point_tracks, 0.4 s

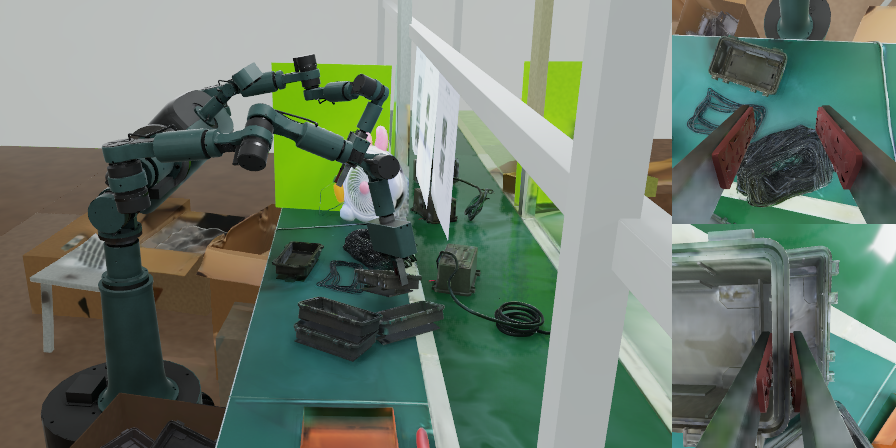R 156 130 1666, 25 95 20, 40 9 -91, 8. L 10 -128 2062, -43 89 17, -10 -24 97, 38. Camera 814, 0 -94 -34
0: (389.8, 231.1, 1.642)
1: (398.6, 277.9, 1.679)
2: (404.4, 279.8, 1.653)
10: (357.1, 143.7, 2.042)
11: (338.3, 178.9, 2.090)
12: (340.4, 182.4, 2.034)

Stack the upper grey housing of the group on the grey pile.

0: (370.2, 200.6, 1.648)
1: (380.1, 248.1, 1.681)
2: (383.9, 249.2, 1.663)
10: (356.5, 144.5, 2.040)
11: (337.8, 179.7, 2.089)
12: (339.8, 183.2, 2.034)
